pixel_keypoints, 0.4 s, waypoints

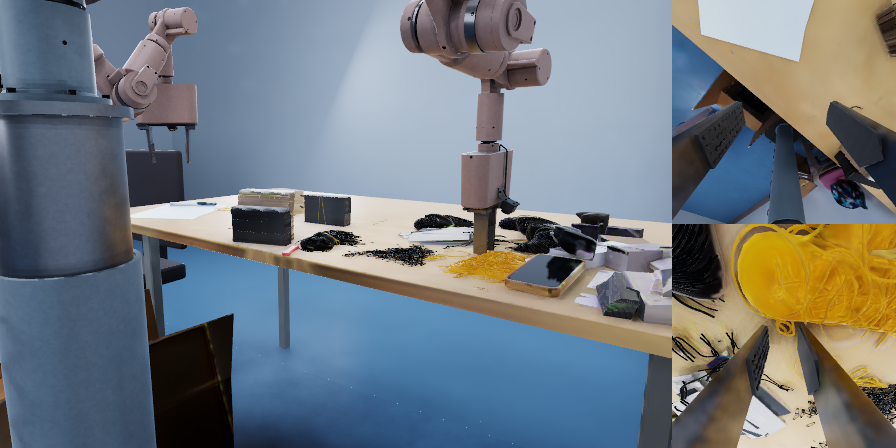R 289 43 888, 3 97 22, -64 19 -75, 27. L -429 -172 1183, 1 98 20, 99 -3 10, 82. Camera 216, 0 -98 -18

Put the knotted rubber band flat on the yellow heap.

R649447501651533503641542498 L332331500356401500316402500
